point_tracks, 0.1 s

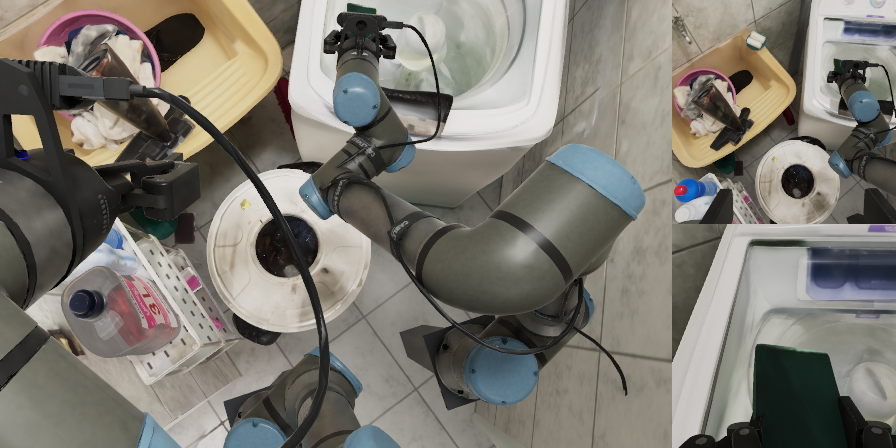R 52 -393 1093, 8 -66 75, 100 10 -2, 51. L -178 -52 455, 1 -34 94, 100 4 0, 87. Camera 1970, 0 -16 -99
0: (358.9, 56.4, 1.003)
1: (344.4, 29.8, 1.093)
2: (379.0, 32.8, 1.092)
10: (53.9, 206.0, 0.342)
11: (188.9, 164.6, 0.455)
12: (63.0, 160.0, 0.455)

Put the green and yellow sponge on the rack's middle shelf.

0: (359.3, 52.5, 0.987)
1: (354.5, 26.5, 1.077)
2: (369.7, 27.9, 1.077)
10: (53.9, 206.1, 0.342)
11: (189.0, 164.8, 0.455)
12: (63.0, 160.0, 0.455)
